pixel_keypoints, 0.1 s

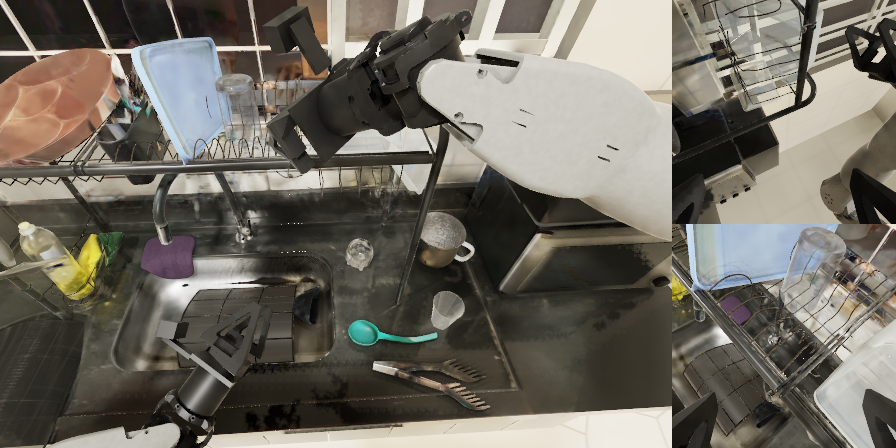R -46 -130 431, -57 -7 82, 63 -68 37, 89. L -113 131 492, 55 -80 25, 4 -28 -96, 89. Base. Head 0 49. Camera 786, 0 -66 -75

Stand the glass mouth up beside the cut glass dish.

R507295524428374522484303524 L372742501417630496430633504 B500500500 E500500
